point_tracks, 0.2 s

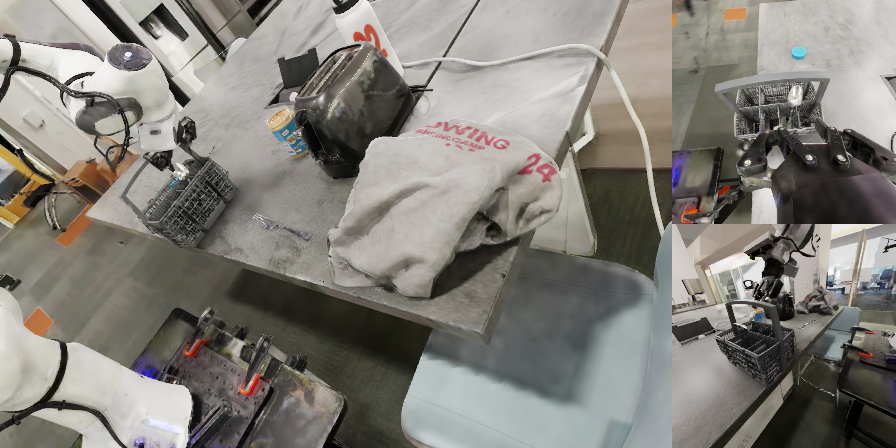R -385 -158 1045, -9 38 92, 57 -74 36, 57. Camera 509, -52 -61 -60
0: (165.7, 131.4, 0.935)
1: (168.2, 170.4, 1.031)
2: (190.1, 149.0, 1.059)

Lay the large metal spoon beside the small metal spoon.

0: (163.0, 128.3, 0.945)
1: (161.5, 166.0, 1.040)
2: (183.1, 145.0, 1.070)
